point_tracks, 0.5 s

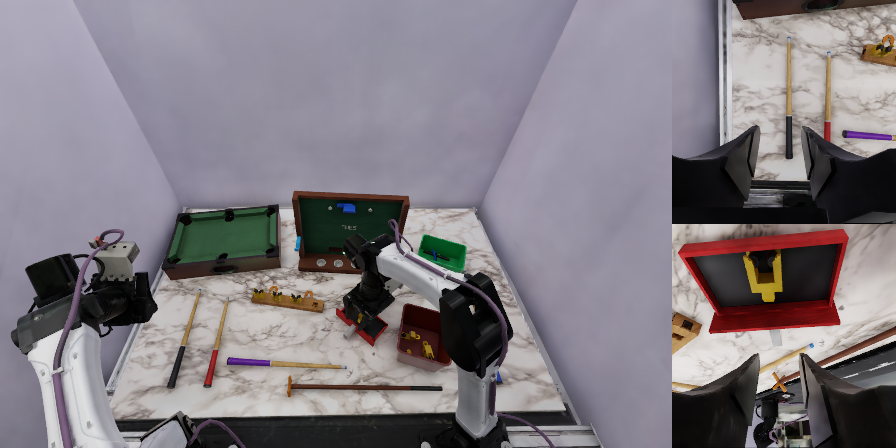R 55 254 812, -6 74 67, 69 52 -51, 43. L -426 180 672, -4 -2 100, 100 -3 4, 41. Camera 840, 1 -68 -73
0: (362.4, 292.9, 0.732)
1: (348.5, 311.9, 0.828)
2: (365.6, 327.8, 0.796)
10: (102.1, 325.3, 0.552)
11: (155.9, 305.4, 0.673)
12: (127.4, 306.5, 0.671)

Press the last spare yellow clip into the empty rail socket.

0: (366.3, 284.4, 0.754)
1: (350.3, 302.4, 0.851)
2: (367.0, 318.6, 0.820)
10: (102.2, 325.3, 0.552)
11: (156.1, 305.3, 0.673)
12: (127.3, 306.4, 0.671)
